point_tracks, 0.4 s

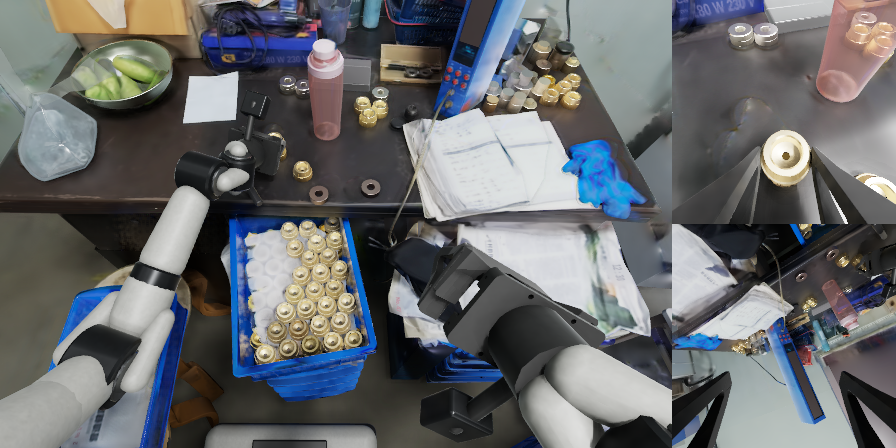R 141 54 357, 1 -34 94, -86 -48 -17, 89. L -131 -169 770, 31 -39 87, 93 31 -19, 40. Camera 619, 1 -52 -86
0: (548.2, 366.8, 0.244)
1: (525.5, 305.1, 0.366)
2: (435.6, 253.6, 0.348)
10: (242.7, 156.2, 0.666)
11: (286.1, 147.0, 0.765)
12: (260.4, 139.2, 0.776)

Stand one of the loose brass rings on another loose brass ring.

10: (243.1, 156.8, 0.667)
11: (292.7, 149.4, 0.763)
12: (254.1, 137.9, 0.780)
